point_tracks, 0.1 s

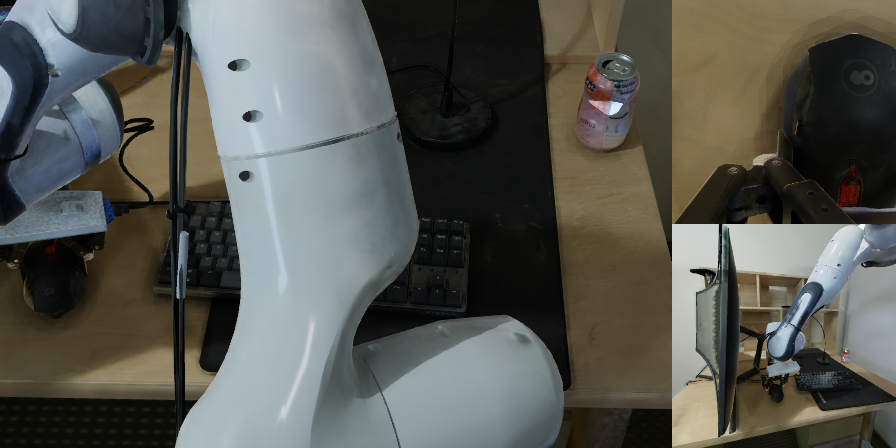R -326 55 1298, -1 71 70, -98 12 -14, 61. Camera 985, 0 -70 -71
0: (36.3, 195.9, 1.214)
1: (89.8, 267.2, 1.303)
2: (18.9, 275.7, 1.293)

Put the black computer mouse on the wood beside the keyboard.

0: (32.6, 198.8, 1.225)
1: (78.3, 269.4, 1.314)
2: (26.1, 276.2, 1.307)
